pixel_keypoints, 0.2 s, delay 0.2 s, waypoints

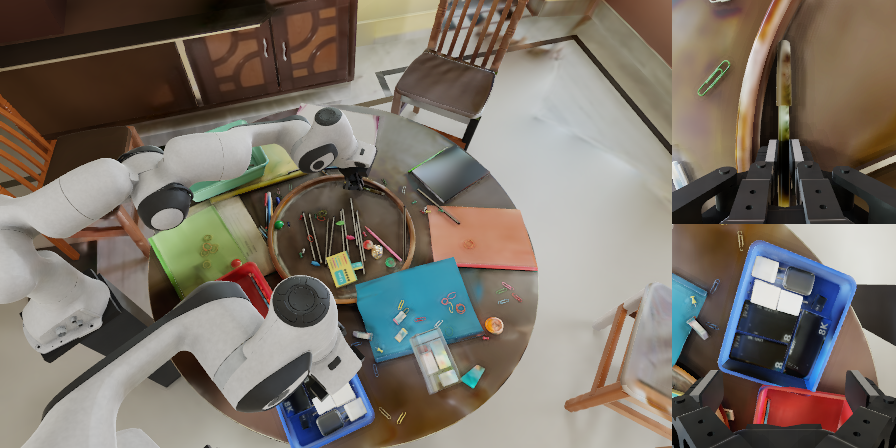R -42 260 782, 0 51 86, -73 59 -36, 85. L 73 -127 1335, 29 44 85, -34 88 -34, 8. Camera 1122, 0 -51 -86

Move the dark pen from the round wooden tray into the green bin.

L498387453508426457510418455
